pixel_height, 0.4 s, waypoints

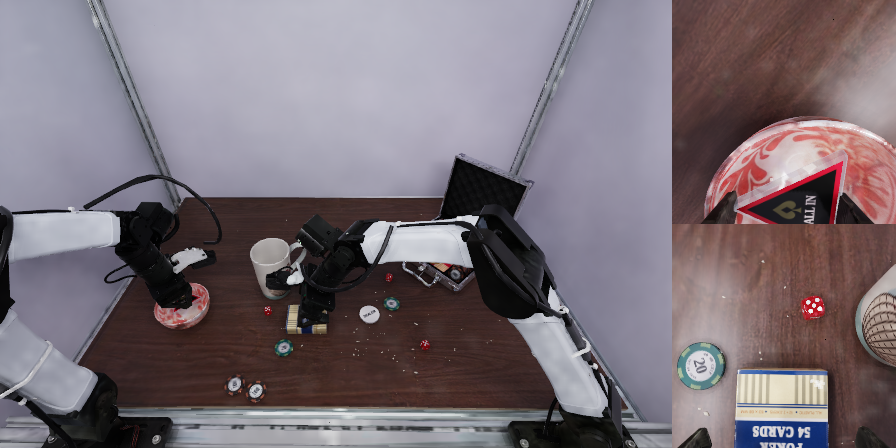R -74 597 431, -50 87 -1, -4 -1 100, 86. L -353 587 455, 14 98 14, 64 2 -77, 57. Camera 652, 0 63 77, 100 0 0

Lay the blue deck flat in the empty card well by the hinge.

R307314026497503498501 L184305041495499501489
